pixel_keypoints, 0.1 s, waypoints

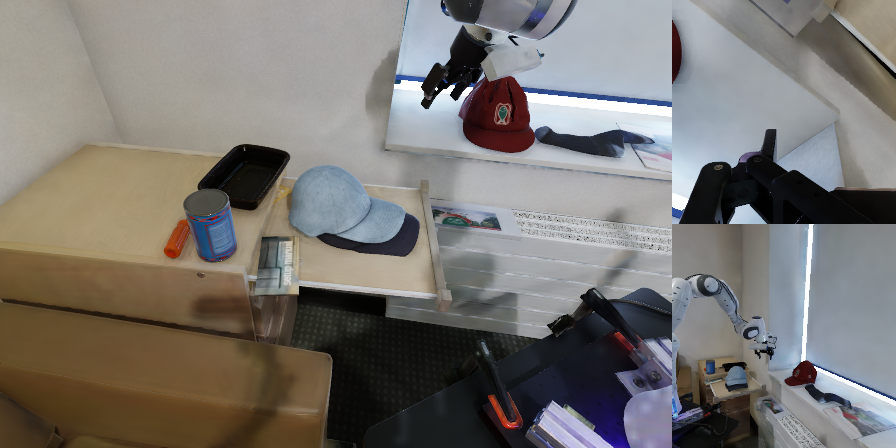R 231 -271 784, -23 49 84, -83 35 -43, 86. Camera 438, 6 -75 -66

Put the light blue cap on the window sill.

R610266457593328467565350450
